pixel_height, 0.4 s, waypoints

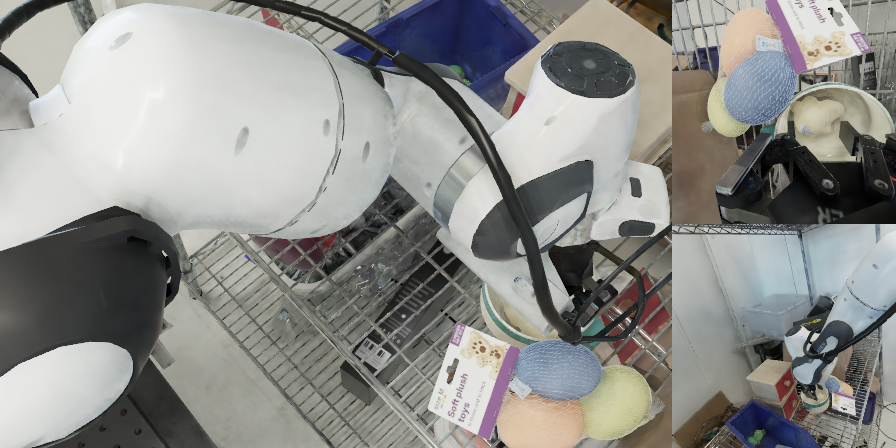R 223 833 327, 11 98 -15, -62 19 76, 56. Camera 885, 0 89 45, 100 0 0

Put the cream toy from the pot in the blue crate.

R550305034501500499501
